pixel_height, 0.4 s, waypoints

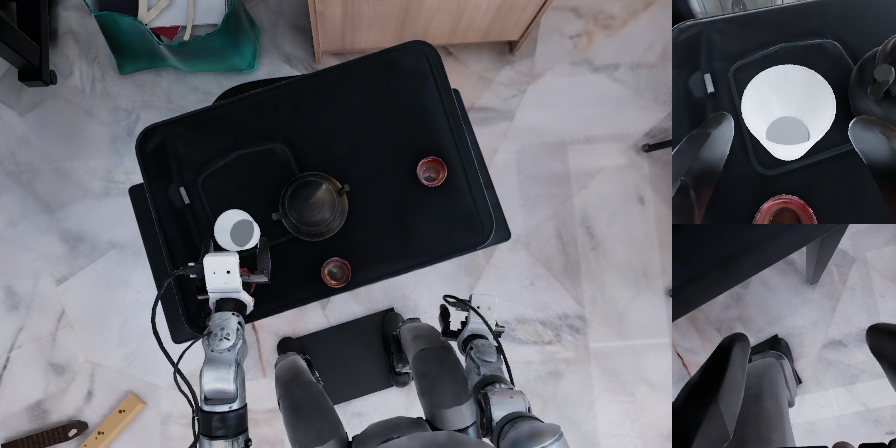R 249 1219 -34, 1 88 47, 99 4 -10, 69. L -155 964 80, -1 56 83, 100 -6 6, 69. Camera 1748, 0 99 12, 100 0 0

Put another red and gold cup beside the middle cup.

R464314529 L233300756516526499501
